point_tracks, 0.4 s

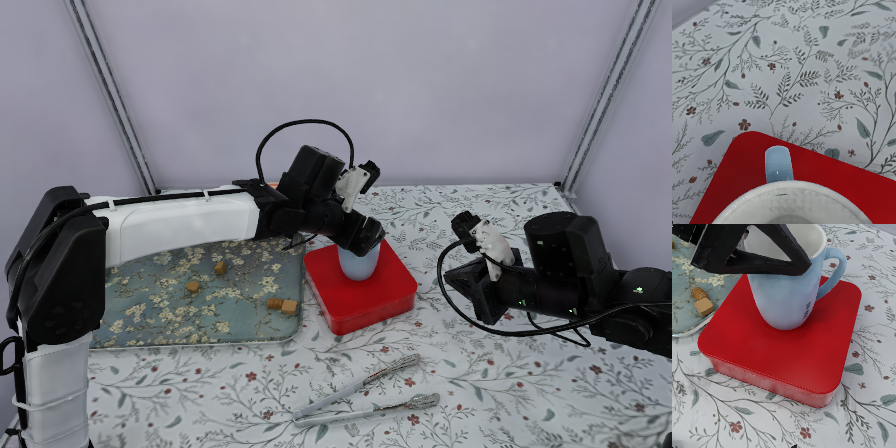R 178 82 613, -58 -2 81, 72 -47 51, 0. L 48 0 740, 60 9 80, 68 47 -56, 91. Camera 667, -3 -75 -66
0: (528.5, 289.3, 0.515)
1: (448.4, 281.2, 0.608)
2: (455.9, 274.2, 0.618)
10: (321.3, 217.1, 0.644)
11: (384.4, 238.8, 0.708)
12: (341.4, 210.4, 0.771)

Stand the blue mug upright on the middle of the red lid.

0: (528.6, 289.6, 0.516)
1: (448.6, 281.4, 0.608)
2: (456.0, 274.4, 0.618)
10: (308.9, 220.2, 0.626)
11: (372.7, 246.4, 0.692)
12: (329.5, 216.5, 0.755)
